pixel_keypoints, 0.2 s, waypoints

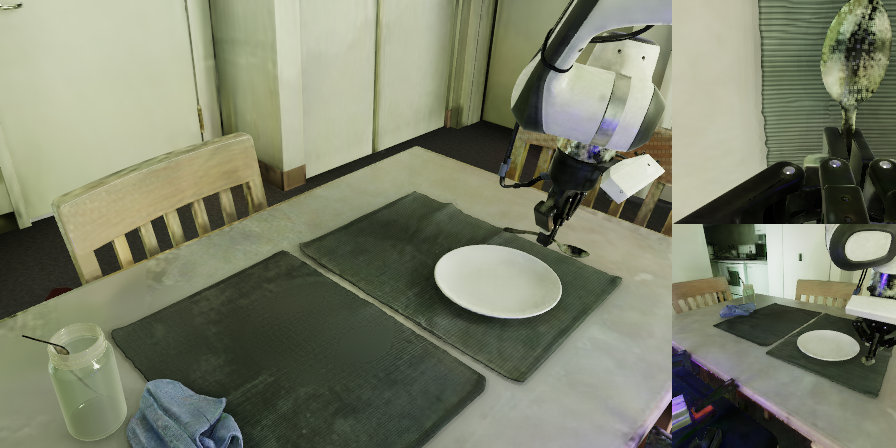R 357 23 984, -12 81 58, -74 31 -59, 8. Camera 565, 0 -86 -50

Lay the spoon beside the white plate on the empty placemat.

R731441513707525511701531515
